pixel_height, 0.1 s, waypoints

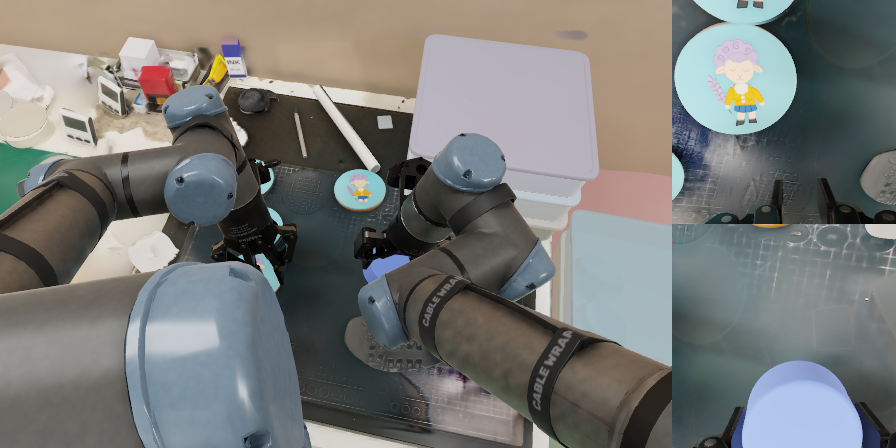R 84 791 422, -24 97 8, 97 24 2, 74. L -103 780 392, 24 92 -30, 97 -20 16, 27. Camera 875, 0 85 53, 100 0 0

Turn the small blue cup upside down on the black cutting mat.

R394267073497500491476 L270283089513510508501
